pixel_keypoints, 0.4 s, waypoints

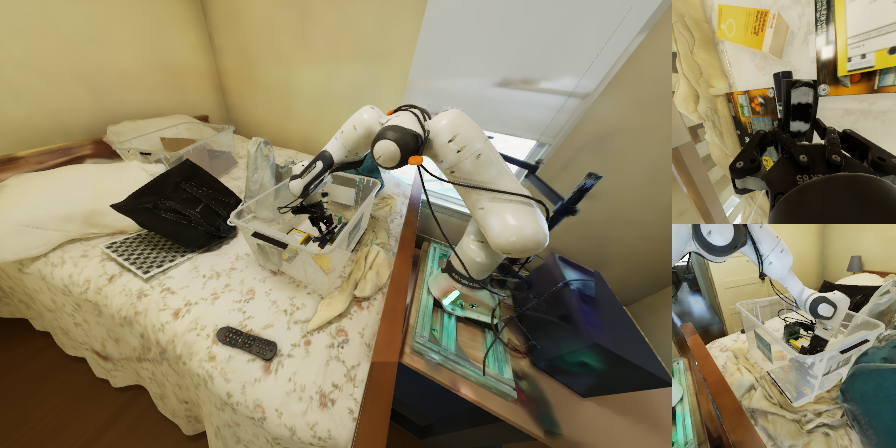R -51 41 985, 32 87 37, -76 0 65, 60. Camera 679, 7 -78 -63

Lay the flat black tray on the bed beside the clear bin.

R481480499493513514487512487
